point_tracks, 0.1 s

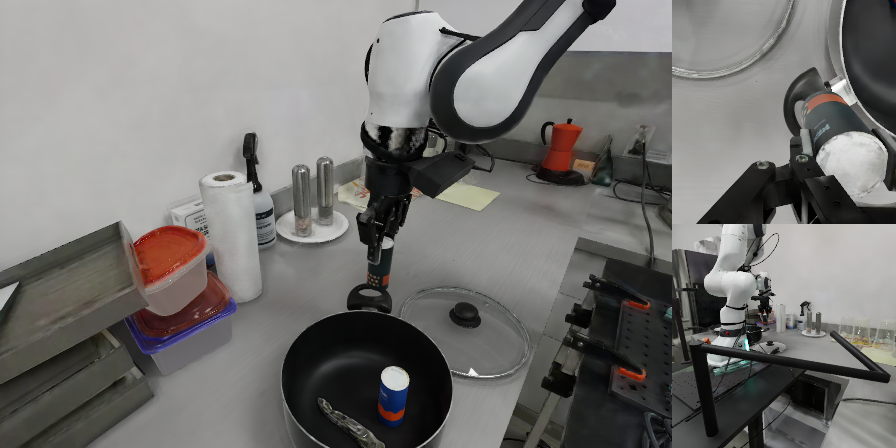R 75 47 580, -4 89 45, -61 34 -72, 41. Camera 523, 1 -88 -48
0: (388.1, 184.7, 0.526)
1: (389.6, 245.2, 0.602)
2: (370.8, 259.5, 0.559)

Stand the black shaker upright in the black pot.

0: (385.1, 184.2, 0.488)
1: (382.8, 252.7, 0.552)
2: (375.7, 258.4, 0.537)
